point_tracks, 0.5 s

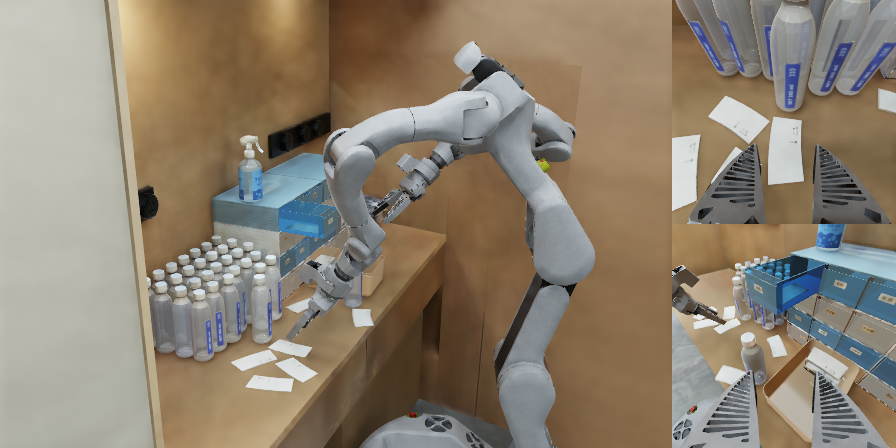R 148 -27 2202, -71 70 -3, -35 -32 88, 77. L -106 295 1889, -51 70 50, 43 -30 85, 75. Camera 991, 0 -94 -34
0: (407.6, 190.0, 2.205)
1: (387.6, 220.4, 2.159)
2: (375.4, 211.2, 2.244)
10: (319.7, 302.4, 1.829)
11: (306.0, 322.5, 1.930)
12: (290.0, 337.4, 1.849)

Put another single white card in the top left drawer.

0: (407.6, 190.0, 2.205)
1: (387.7, 220.4, 2.160)
2: (375.5, 211.2, 2.244)
10: (319.8, 306.5, 1.834)
11: (306.4, 326.2, 1.935)
12: (290.1, 341.4, 1.854)
